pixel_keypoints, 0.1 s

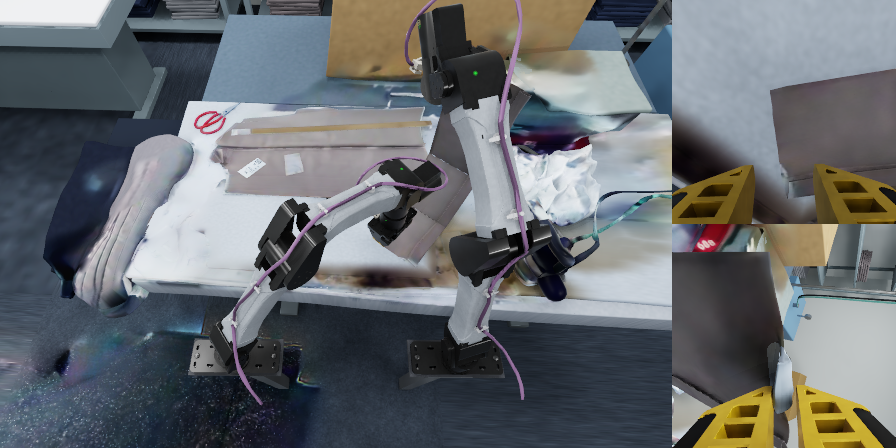R 275 -274 667, 65 -36 67, 28 -70 -65, 8. L 129 22 896, 2 41 91, 69 -67 28, 29. Camera 880, -2 -47 -88

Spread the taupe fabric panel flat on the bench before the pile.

R621287500645286496652269504 L566488514563513509554531507
